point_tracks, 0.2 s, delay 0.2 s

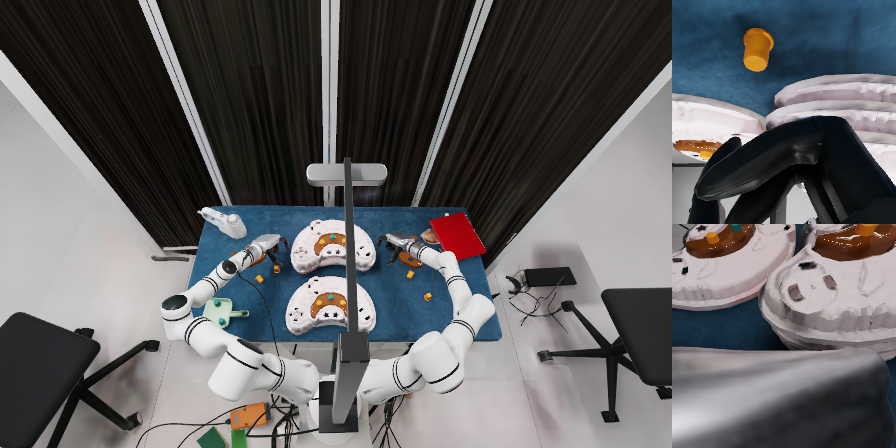R 191 121 1390, -66 62 43, -36 -76 54, 74, tips -19 82 133, -29 142 144, -35 81 101, -52 80 94, -58 82 63. L -205 126 1355, 63 58 52, 23 -78 59, 71, tips 12 79 137, 23 137 149, 29 81 93, 42 77 76, 60 72 74. Camera 1278, 2 -56 -83
0: (406.2, 235.9, 1.339)
1: (389.1, 263.9, 1.364)
2: (378.8, 245.0, 1.415)
3: (-0.019, 0.082, 0.133)
4: (-0.029, 0.142, 0.144)
5: (-0.035, 0.081, 0.101)
6: (-0.052, 0.080, 0.094)
7: (-0.058, 0.082, 0.063)
10: (260.5, 239.2, 1.293)
11: (287.0, 246.8, 1.382)
12: (279.6, 266.3, 1.328)
13: (0.012, 0.079, 0.137)
14: (0.023, 0.137, 0.149)
15: (0.029, 0.081, 0.093)
16: (0.042, 0.077, 0.076)
17: (0.060, 0.072, 0.074)

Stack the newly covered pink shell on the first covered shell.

0: (406.2, 235.9, 1.338)
1: (389.5, 264.5, 1.362)
2: (378.4, 244.3, 1.417)
3: (-0.019, 0.083, 0.132)
4: (-0.029, 0.141, 0.144)
10: (259.9, 241.0, 1.305)
11: (286.9, 247.7, 1.395)
12: (278.4, 268.9, 1.337)
14: (0.024, 0.137, 0.149)
